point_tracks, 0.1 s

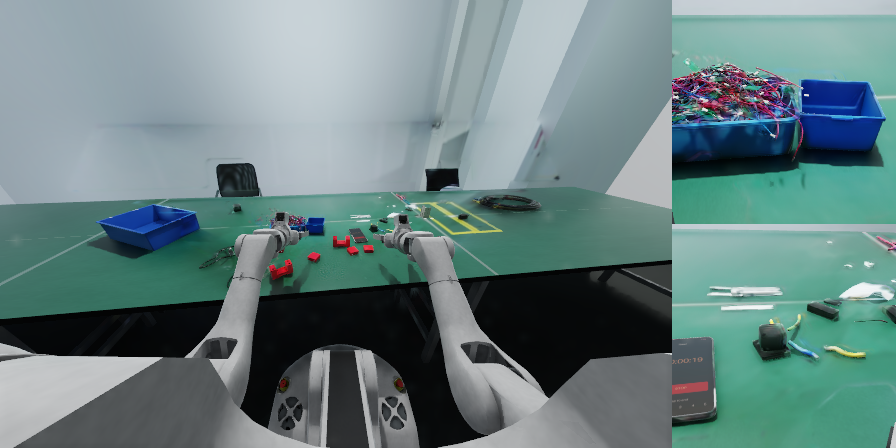R 242 56 878, 0 -2 100, 100 0 0, 119. L -197 43 880, 2 -3 100, 100 -1 -2, 119. Base. Camera 574, 0 -89 -46
0: (396.1, 238.4, 0.758)
1: (373.0, 236.1, 0.877)
2: (402.6, 236.0, 0.878)
10: (286.6, 235.7, 0.760)
11: (308.7, 233.1, 0.879)
12: (279.1, 233.4, 0.881)
base: (0.000, 0.000, 0.000)

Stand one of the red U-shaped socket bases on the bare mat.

0: (396.1, 238.3, 0.758)
1: (373.0, 236.0, 0.877)
2: (402.6, 235.9, 0.878)
10: (286.7, 235.7, 0.760)
11: (308.7, 233.1, 0.879)
12: (279.1, 233.4, 0.881)
base: (0.009, -0.003, -0.003)
